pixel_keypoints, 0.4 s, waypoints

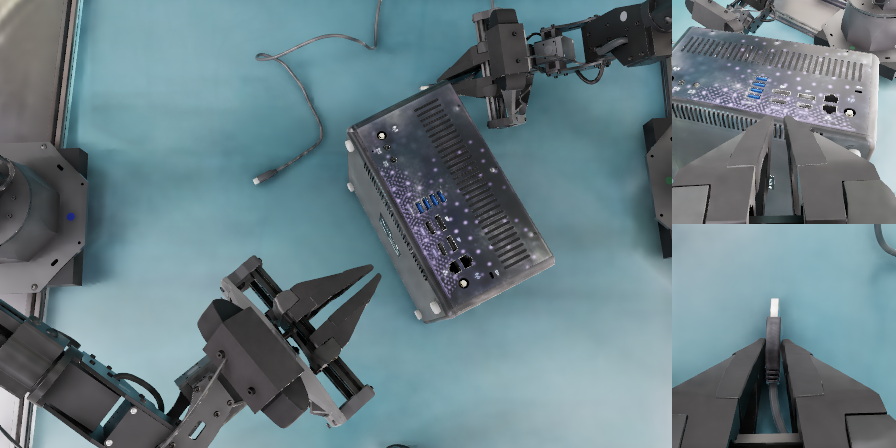R 157 -197 830, -77 9 63, -15 -99 -4, 7. L 27 49 520, 73 -58 35, 66 73 -18, 5. Camera 793, -3 -20 -98

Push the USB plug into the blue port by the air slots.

R723221379642249422645226422 L425716499541600498519563500
